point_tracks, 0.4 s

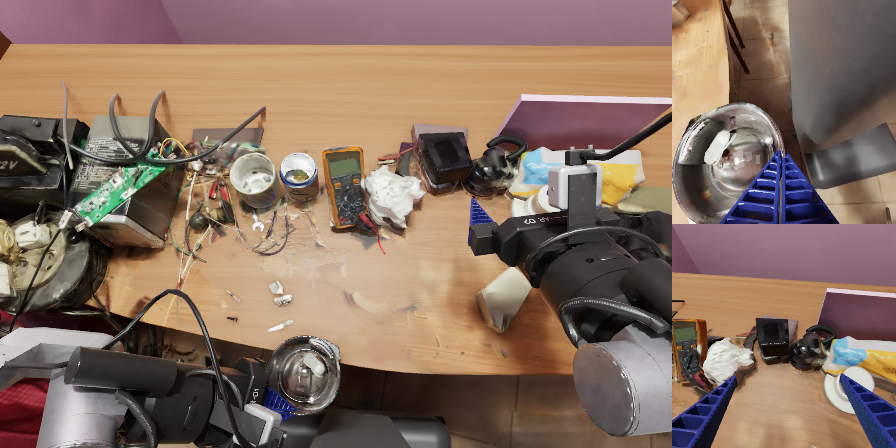R 238 -34 544, -9 -59 80, 99 -13 2, 103. L -67 275 594, 71 36 60, -27 93 -23, 4. Camera 703, -3 -32 -95
0: (561.5, 257.5, 0.448)
1: (468.2, 204.5, 0.543)
2: (558.6, 192.5, 0.545)
10: (217.9, 403.8, 0.522)
11: (288.1, 419.7, 0.592)
12: (293.1, 402.4, 0.597)

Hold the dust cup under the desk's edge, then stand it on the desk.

10: (201.0, 409.5, 0.522)
11: (272.6, 426.7, 0.590)
12: (277.5, 412.6, 0.594)
